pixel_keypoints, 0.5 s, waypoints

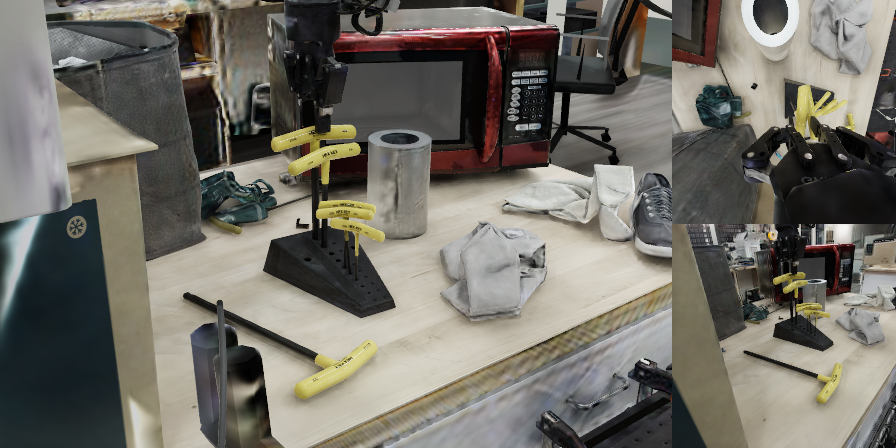R -28 -143 1111, 2 92 39, 51 32 -80, 36. Camera 533, 0 -92 -40

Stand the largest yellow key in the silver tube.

R477240502470361503488376503
